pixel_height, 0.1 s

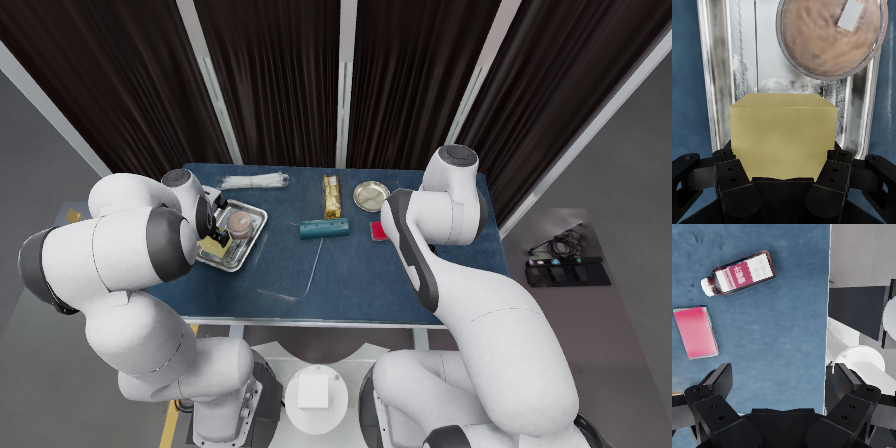R 219 821 416, -1 100 -3, -5 -3 -100, 85. L -379 1038 532, 0 100 -1, 93 0 -37, 57. Camera 1116, 1 87 50, 100 -1 0

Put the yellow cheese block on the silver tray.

L216242061500500500468
